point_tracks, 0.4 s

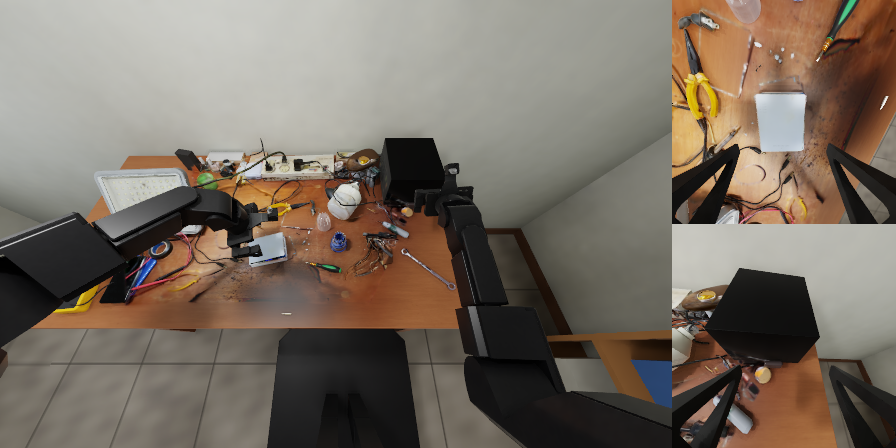R 294 -93 631, 9 -47 88, 99 -5 -12, 99. L -227 41 617, 20 44 88, 22 85 -47, 99. Base. Camera 668, 0 -50 -87
0: (451.2, 209.2, 0.526)
1: (414.5, 193.8, 0.639)
2: (456.8, 191.1, 0.624)
10: (231.7, 219.3, 0.512)
11: (258.6, 257.4, 0.589)
12: (256.9, 220.8, 0.645)
base: (0.000, 0.000, 0.000)

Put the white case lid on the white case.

10: (232.0, 218.8, 0.510)
11: (259.1, 257.1, 0.587)
12: (257.4, 220.2, 0.644)
